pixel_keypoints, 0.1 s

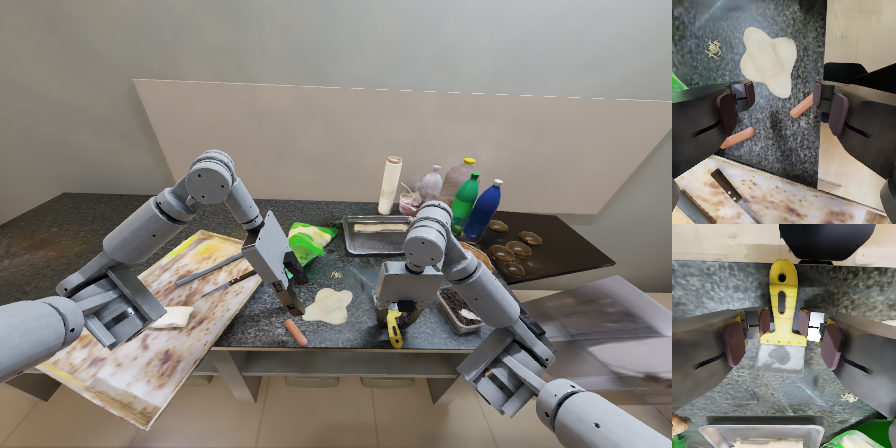R 187 326 753, -4 77 64, -100 -5 -1, 52. L -110 225 719, 30 76 57, 0 60 -80, 102. Base. Camera 724, 4 -80 -60

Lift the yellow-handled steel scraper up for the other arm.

R564619504565649504546648504 L449569500463630506468585495 B500500500
